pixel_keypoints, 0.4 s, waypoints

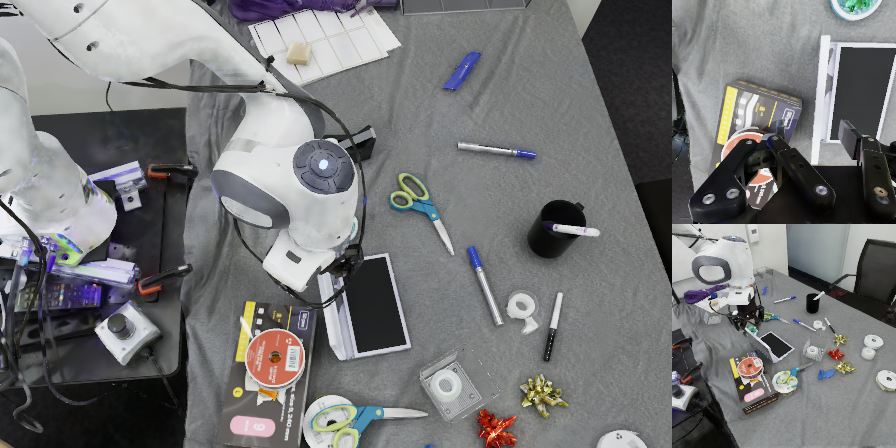R -34 92 945, -6 45 89, 98 -12 13, 60. Camera 1046, 0 -45 -89

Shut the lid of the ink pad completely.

R488543502461594502509583501
